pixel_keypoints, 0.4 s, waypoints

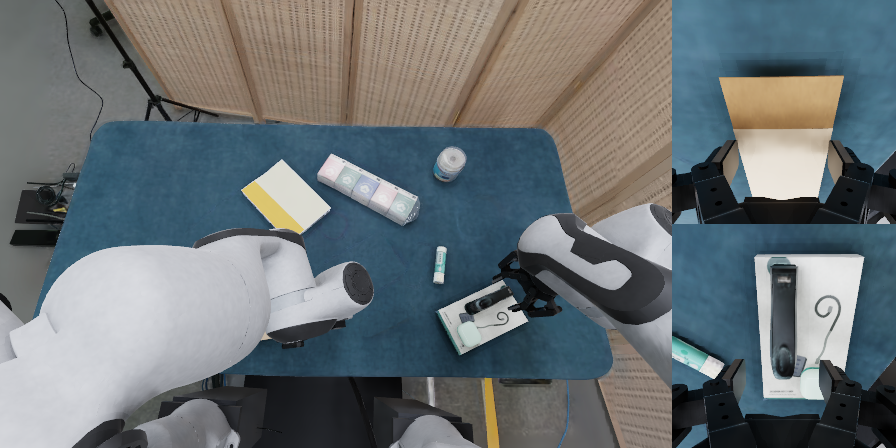R 367 147 738, -24 45 86, 39 86 -34, 54. L -132 223 791, -51 40 76, 15 91 -38, 64. Camera 858, 2 -38 -92

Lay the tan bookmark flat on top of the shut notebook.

R713574501660579500679626500 L462631479441672484438622480
